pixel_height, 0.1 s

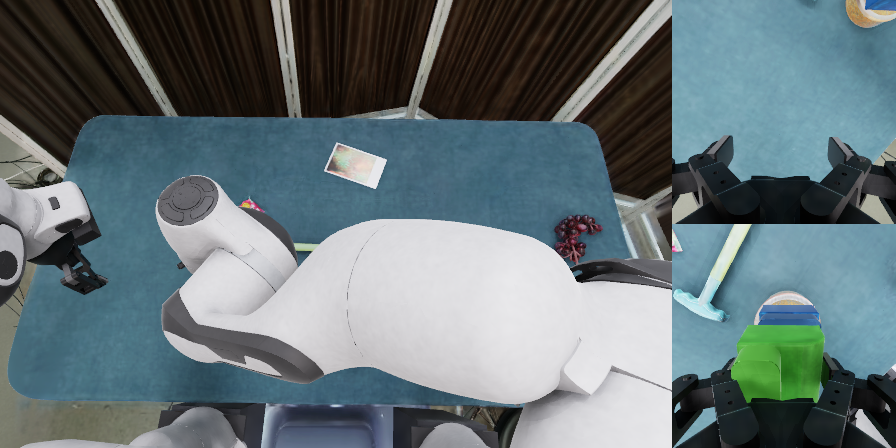R -199 722 159, -11 99 -7, 54 0 -84, 60. L -432 673 185, 0 100 0, 53 0 -85, 85. Camera 864, 1 93 36, 100 -1 0

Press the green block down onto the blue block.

R229282142500500500460 L092261192500500500499
